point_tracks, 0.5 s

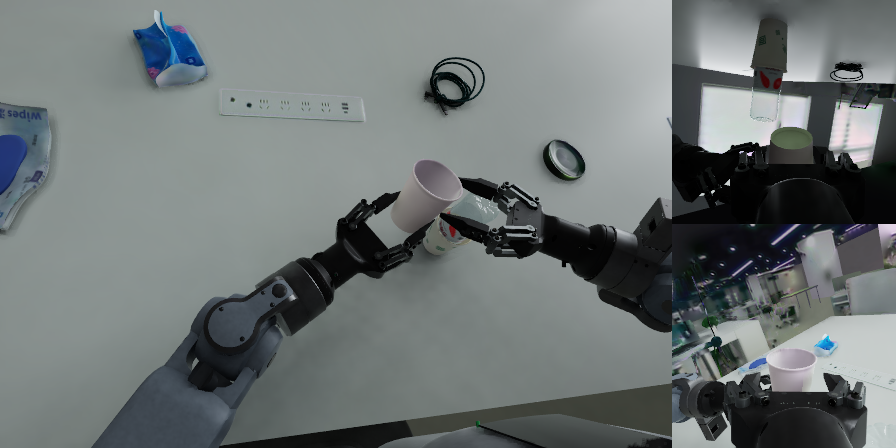R 152 -35 555, -91 -37 18, 38 -60 71, 83. L 113 -22 595, 77 -52 36, -62 -73 29, 57. Camera 696, 22 -38 -90
0: (541.3, 231.9, 0.534)
1: (442.7, 220.6, 0.519)
2: (457.8, 177.3, 0.592)
10: (351.0, 254.9, 0.551)
11: (397.4, 189.4, 0.606)
12: (434.3, 228.5, 0.583)

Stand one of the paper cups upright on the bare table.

0: (518.8, 222.5, 0.538)
1: (421.4, 208.6, 0.527)
2: (437.5, 171.0, 0.593)
10: (351.0, 254.1, 0.551)
11: (398.1, 189.3, 0.605)
12: (433.7, 227.0, 0.583)
